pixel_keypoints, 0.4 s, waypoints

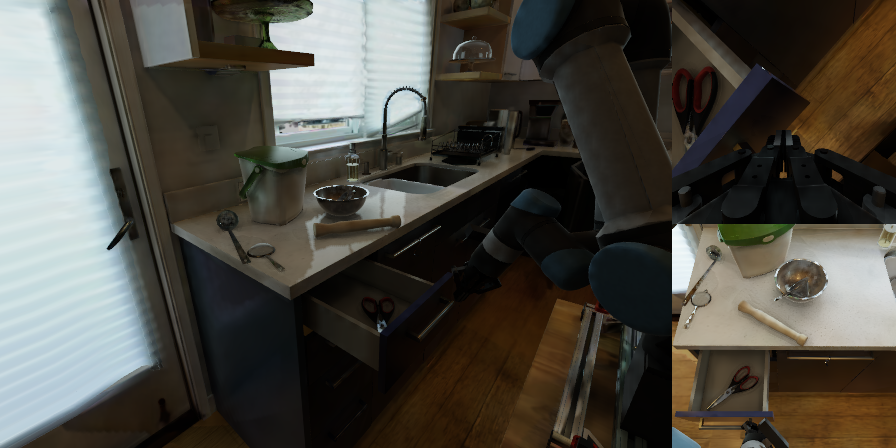R 309 174 801, -29 75 60, 96 26 14, 1. Camera 393, -2 -93 -36

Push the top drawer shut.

R651556504620604504625606503
